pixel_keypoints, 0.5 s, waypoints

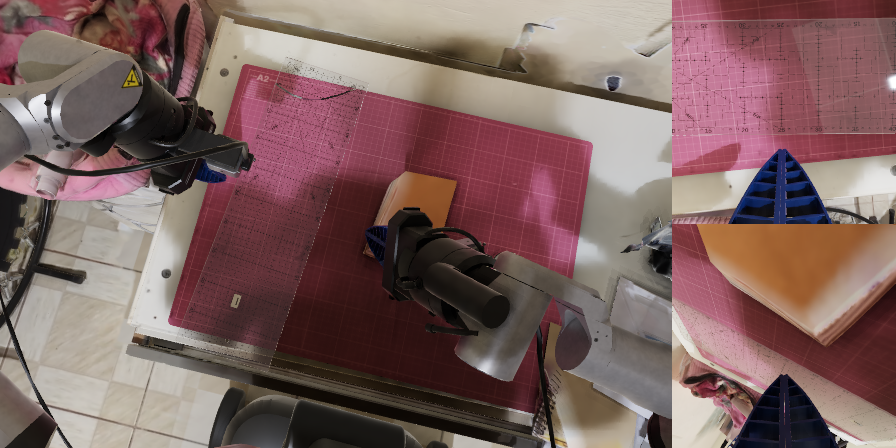R 49 16 828, -42 -26 87, -9 96 25, 0. L -176 -72 837, 32 31 89, -30 93 -22, 0. Camera 891, 1 -21 -98

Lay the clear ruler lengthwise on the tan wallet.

R514468506495475524492494514 L349382519382439524387421523
